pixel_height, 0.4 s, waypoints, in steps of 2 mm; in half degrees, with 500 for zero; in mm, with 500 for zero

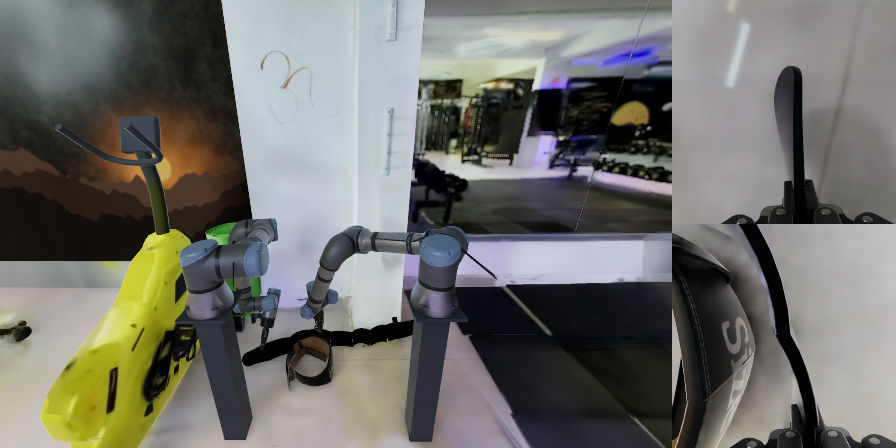R -115 1119 1210, 12 99 -9, 18 7 98, 9. L -438 1119 1107, -22 88 -42, -24 37 90, 10. Camera 1212, -1 34 94, 100 2 0

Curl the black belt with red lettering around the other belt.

R319332047500500501491 L261352047500480500490
